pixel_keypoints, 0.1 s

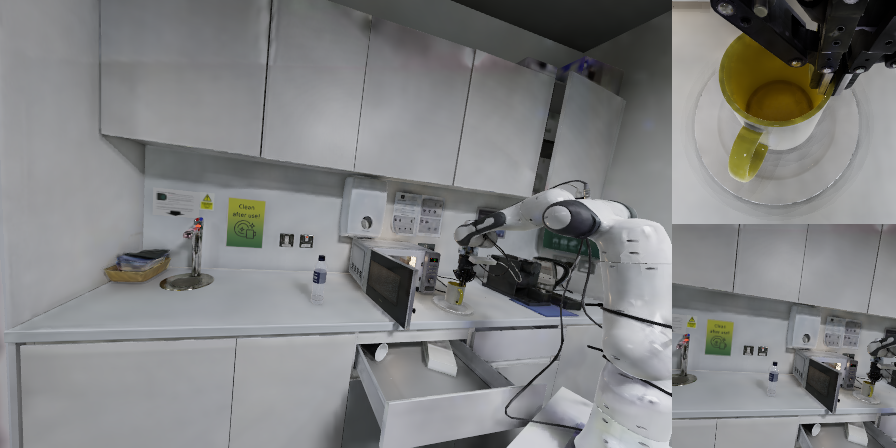R 658 325 1106, -13 99 6, 96 11 25, 6. Camera 466, 11 -99 -10

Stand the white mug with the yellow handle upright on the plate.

R629562492624596498626595494
